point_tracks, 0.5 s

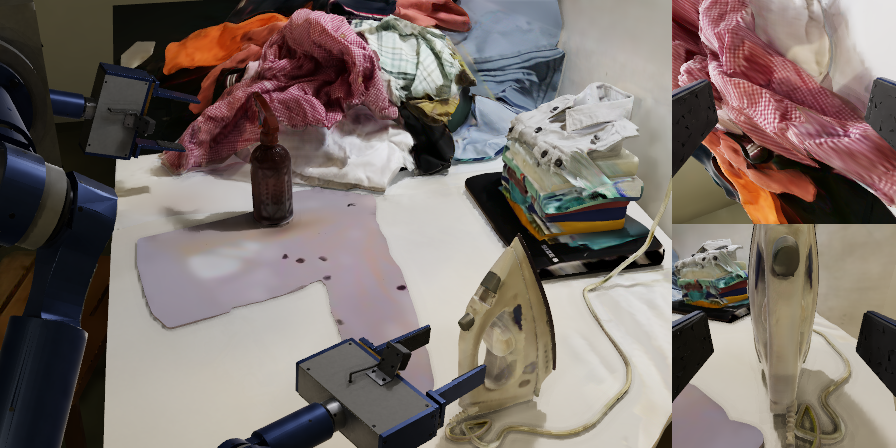R 135 160 1135, 79 -29 55, 62 42 -67, 86. L -273 -181 1693, 83 9 56, -33 87 36, 86. Camera 842, 0 -86 -51
0: (371.6, 395.4, 1.069)
1: (418.2, 335.2, 1.170)
2: (479.4, 380.1, 1.099)
10: (120.5, 113.2, 1.626)
11: (176.1, 150.0, 1.712)
12: (192.3, 96.3, 1.674)

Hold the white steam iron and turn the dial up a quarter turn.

0: (372.3, 395.8, 1.071)
1: (419.2, 335.5, 1.170)
2: (477.4, 377.9, 1.105)
10: (120.5, 113.1, 1.626)
11: (176.1, 149.8, 1.712)
12: (192.3, 96.2, 1.674)
